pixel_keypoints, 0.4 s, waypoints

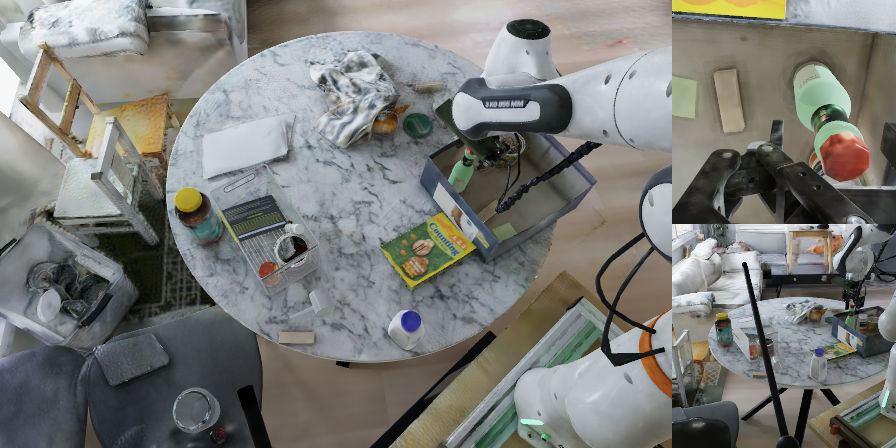R 313 -159 998, 0 46 89, -54 -74 39, 70. Camera 971, 0 -45 -89

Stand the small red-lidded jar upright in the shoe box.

R650314414646392425621354424
